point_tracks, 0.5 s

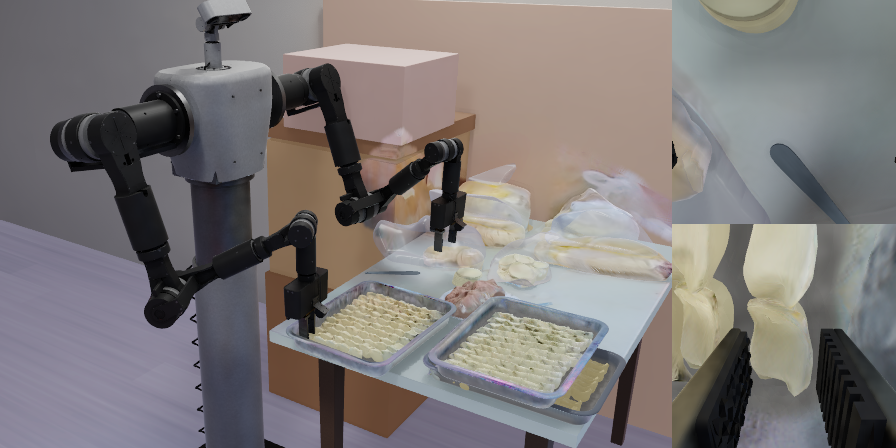R -70 261 1815, 0 94 34, -48 30 -83, 24. L 316 54 2156, -3 93 35, -58 27 -77, 80. Camera 912, 0 -94 -34
0: (306.5, 286.2, 1.774)
1: (311.7, 327.1, 1.834)
2: (302.6, 334.8, 1.797)
10: (448.7, 203.6, 2.114)
11: (437.0, 247.8, 2.117)
12: (453.0, 237.8, 2.195)

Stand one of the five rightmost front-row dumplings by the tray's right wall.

0: (307.1, 288.7, 1.777)
1: (312.3, 329.6, 1.836)
2: (303.2, 337.2, 1.800)
10: (448.7, 203.6, 2.114)
11: (436.9, 247.7, 2.118)
12: (452.9, 237.8, 2.195)
